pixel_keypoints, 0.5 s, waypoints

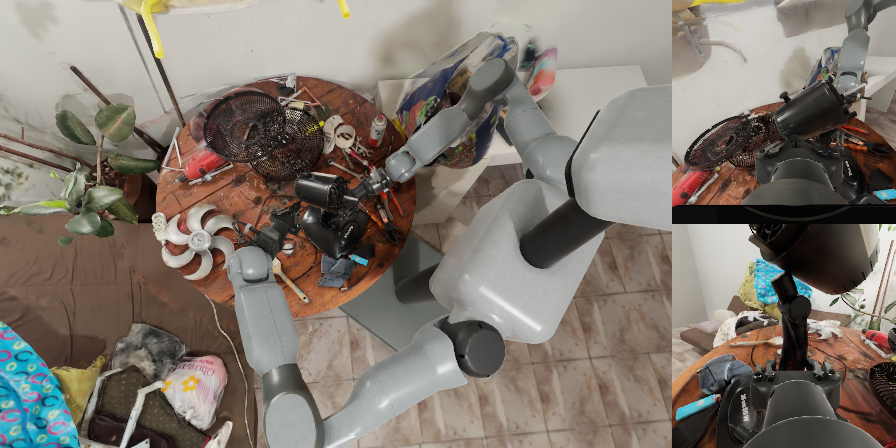R -34 -32 1123, -81 54 23, -52 -84 13, 57. L -107 -66 945, 33 -62 71, 87 50 3, 0. Camera 1190, 0 -27 -96

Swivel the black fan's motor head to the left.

R518459500495497501486475499 L445460516473441515468435518
